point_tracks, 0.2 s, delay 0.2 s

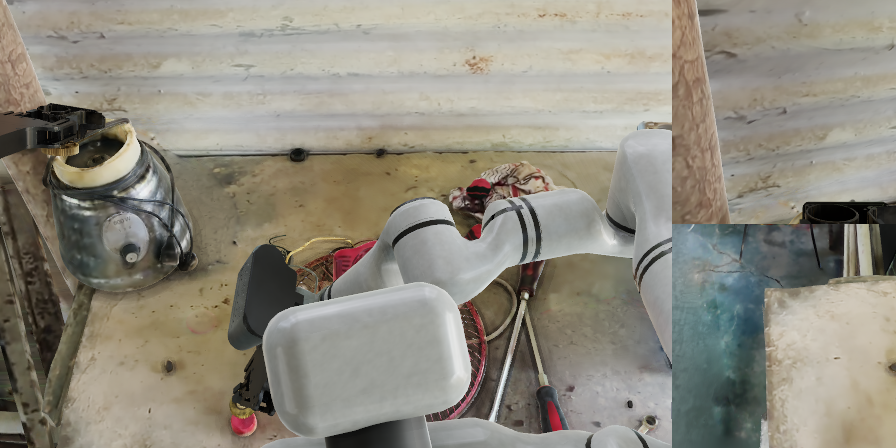R -106 193 812, -55 54 64, 3 -75 66, 5. L -334 -120 838, 19 -32 93, 98 17 -14, 43. Camera 812, 0 -66 -75
0: (297.9, 349.0, 0.736)
1: (241.5, 404.4, 0.804)
2: (244.0, 384.5, 0.820)
10: (-16.8, 143.5, 0.727)
11: (74.8, 125.4, 0.834)
12: (25.0, 117.6, 0.843)

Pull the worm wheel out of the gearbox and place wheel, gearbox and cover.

0: (297.9, 359.7, 0.751)
1: (242.0, 411.1, 0.820)
2: (243.9, 395.2, 0.833)
10: (8.5, 131.3, 0.758)
11: (74.4, 113.2, 0.869)
12: (59.0, 111.1, 0.872)
